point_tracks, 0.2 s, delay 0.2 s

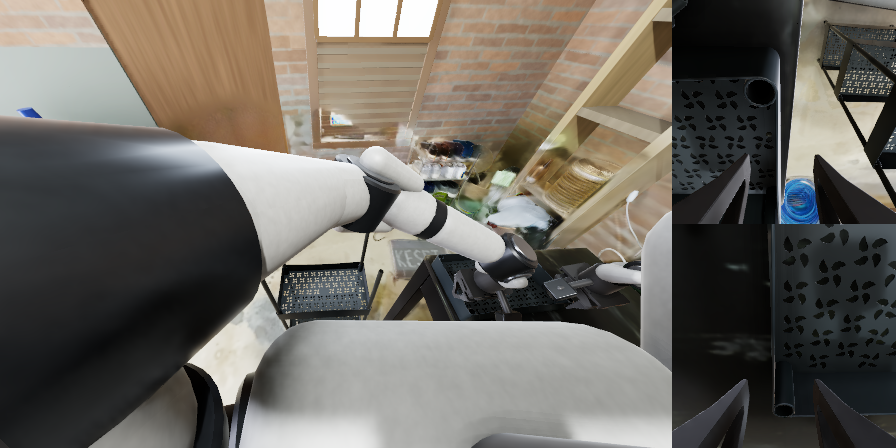R 606 197 538, 7 66 75, -14 -73 66, 40. L 336 181 536, -8 57 82, -99 5 -13, 40. Base. Camera 1326, 2 -69 -73
0: (606.2, 277.2, 0.449)
1: (575.0, 309.7, 0.518)
2: (555.0, 287.7, 0.558)
10: (496.0, 276.2, 0.438)
11: (452.8, 293.8, 0.532)
12: (473.4, 291.6, 0.540)
base: (0.000, 0.000, 0.000)

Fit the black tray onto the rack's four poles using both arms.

0: (600.8, 281.1, 0.458)
1: (571.2, 313.0, 0.526)
2: (551.4, 290.9, 0.567)
10: (495.1, 281.1, 0.443)
11: (452.8, 297.2, 0.538)
12: (473.6, 295.2, 0.545)
